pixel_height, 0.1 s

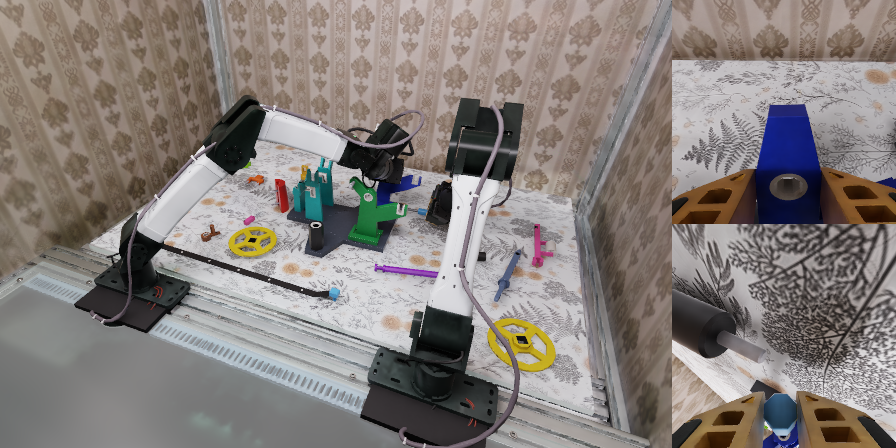R 243 566 849, -31 77 56, -31 48 -82, 16. L 136 482 932, 30 47 83, 94 1 -34, 33. Camera 598, 0 58 82, 100 0 0

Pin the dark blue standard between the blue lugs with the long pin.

R429213033501500500484 L388169116500500500467
